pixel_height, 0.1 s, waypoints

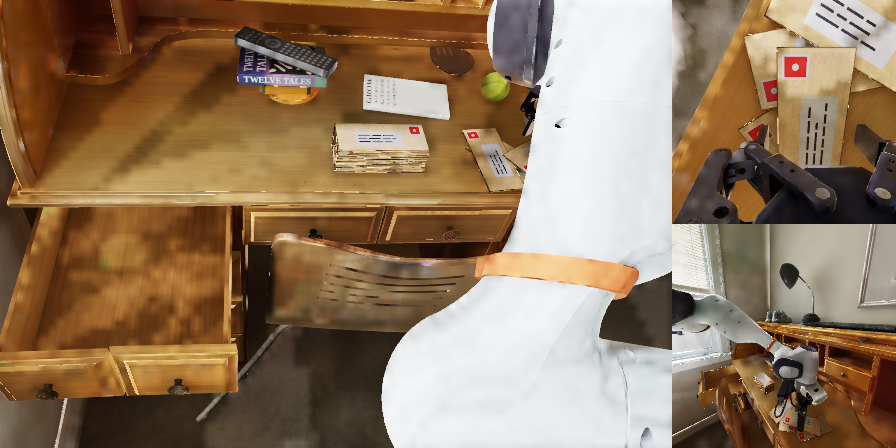R 481 696 814, -2 100 -1, -63 0 78, 87. Camera 713, 9 76 64, 99 -11 0

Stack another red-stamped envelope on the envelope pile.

R543151011500501500492
